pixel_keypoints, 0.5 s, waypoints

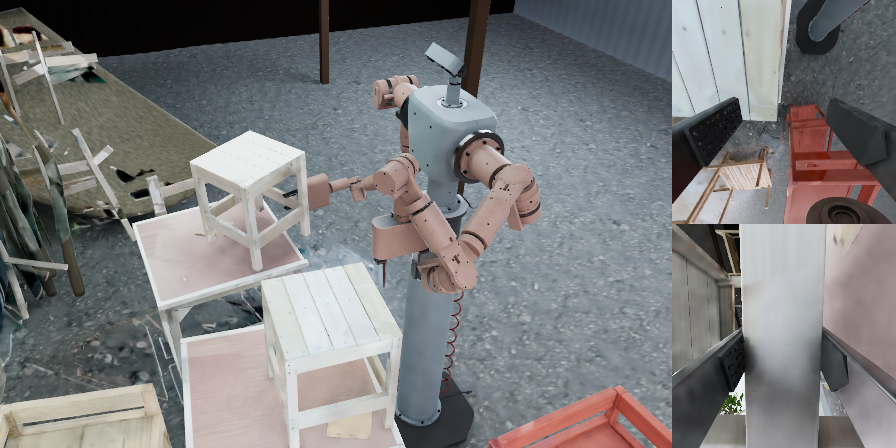R -201 -91 2428, -86 30 -40, 2 82 58, 52. L 159 135 1513, 1 82 57, 94 -20 29, 82. Camera 1471, 0 -83 -56

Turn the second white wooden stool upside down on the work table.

R469407449449418439449429429 L564522500580572500544586500
